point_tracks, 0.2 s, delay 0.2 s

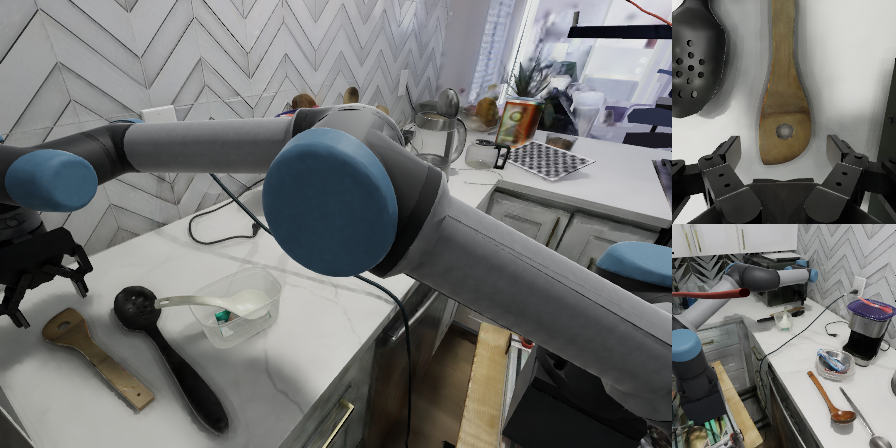R -482 140 554, -3 86 51, -54 42 -73, 75. Camera 472, 3 -86 -52
0: (20.9, 248.4, 0.492)
1: (84.5, 290.1, 0.589)
2: (18.8, 323.9, 0.519)

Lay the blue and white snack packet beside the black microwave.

0: (36.0, 233.2, 0.503)
1: (95.4, 276.1, 0.600)
2: (33.6, 308.5, 0.529)
